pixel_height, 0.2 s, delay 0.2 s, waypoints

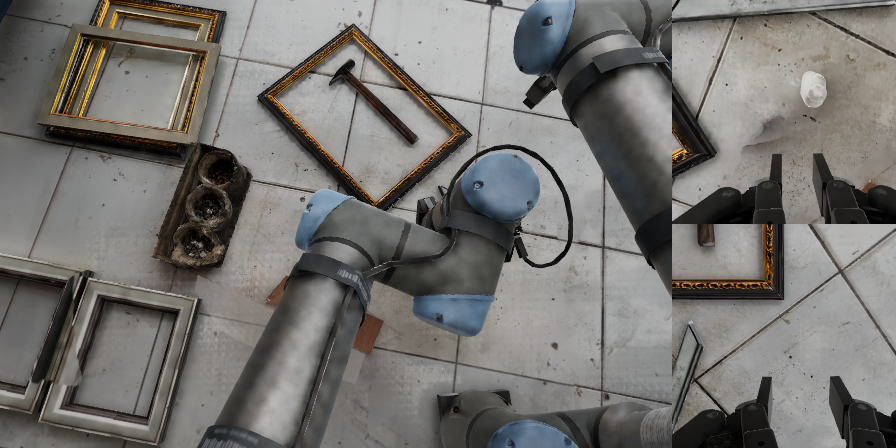R 394 615 412, 0 100 -1, 73 0 68, 41. L 190 689 146, 0 100 0, 26 0 -97, 22. Camera 830, 4 97 26, 100 -4 0

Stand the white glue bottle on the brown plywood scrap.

R540094218501501500501 L449254123500513500499
